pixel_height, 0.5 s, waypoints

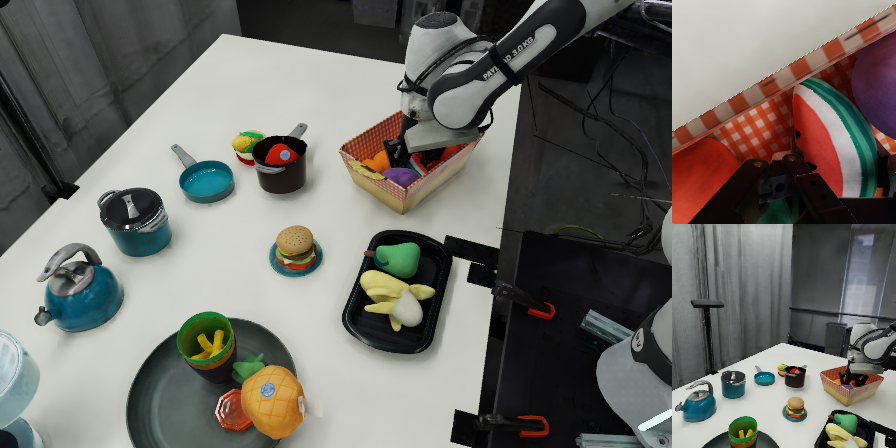R 166 715 784, 0 100 0, -97 0 -24, 48. Camera 736, 0 75 66, 100 0 0

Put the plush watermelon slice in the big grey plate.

R414161054500500500459
